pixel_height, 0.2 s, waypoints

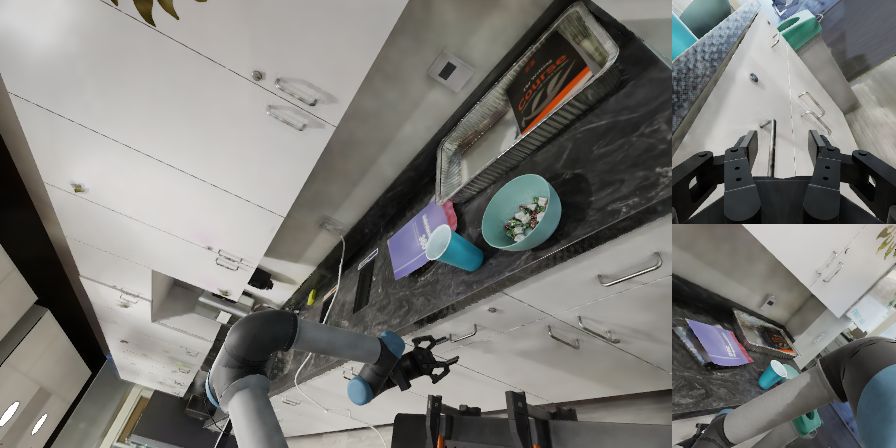R -513 637 671, 93 33 -14, -33 63 -70, 46. Camera 733, -40 21 89, 47 88 0

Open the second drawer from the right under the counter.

R450350092499500499500
